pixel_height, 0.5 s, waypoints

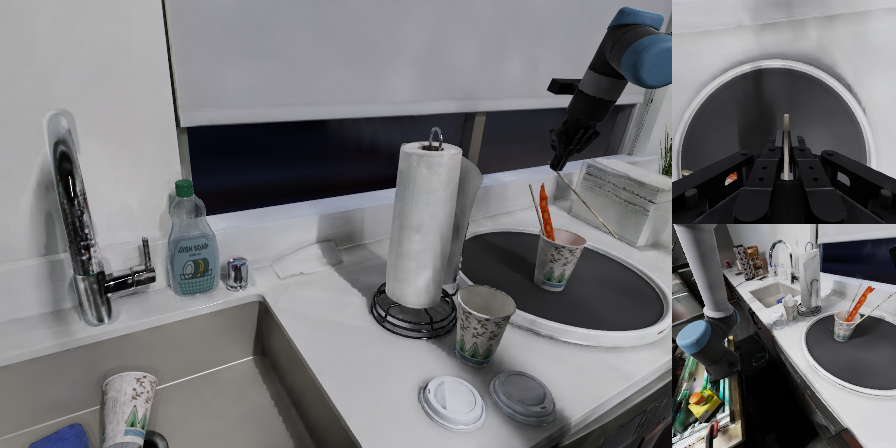R 503 217 865, -10 97 23, 93 1 38, 4. Camera 472, 2 41 91, 100 -5 0

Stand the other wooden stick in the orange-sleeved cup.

R565125343567496528496
